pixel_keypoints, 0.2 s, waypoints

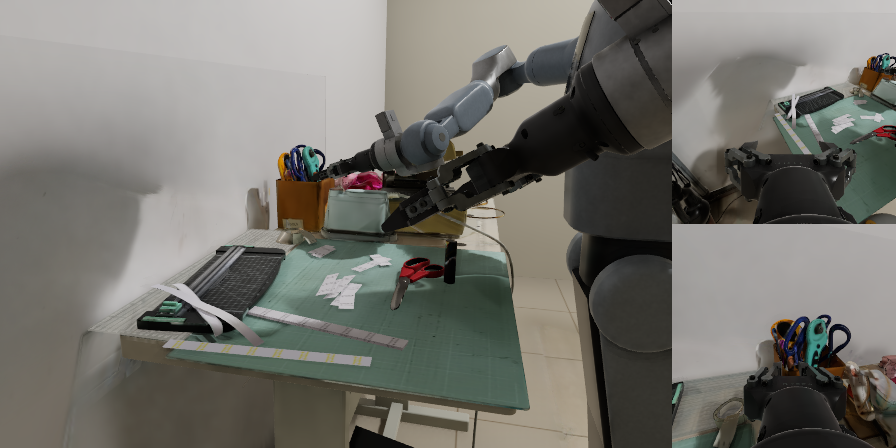R -44 -116 1263, -79 20 58, 53 -25 81, 28. L 70 -5 473, -66 41 63, 62 -19 76, 103. Camera 334, 0 -97 -24

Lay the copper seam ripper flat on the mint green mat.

R520410503478430512482428494
